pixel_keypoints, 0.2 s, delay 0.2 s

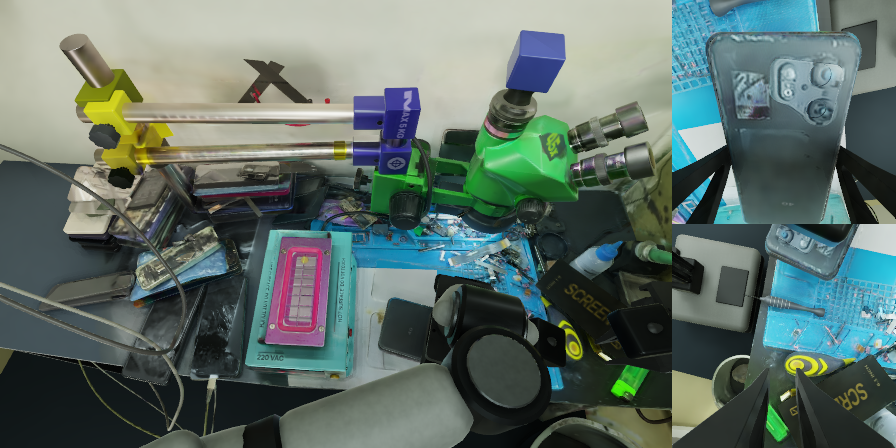R 332 152 424, -35 52 78, -12 -85 51, 20. L 151 156 482, 7 50 86, -29 84 -46, 80. Camera 575, -6 -50 -86

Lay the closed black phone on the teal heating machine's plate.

R859642514773721514745668511 L610588349568686395609598375
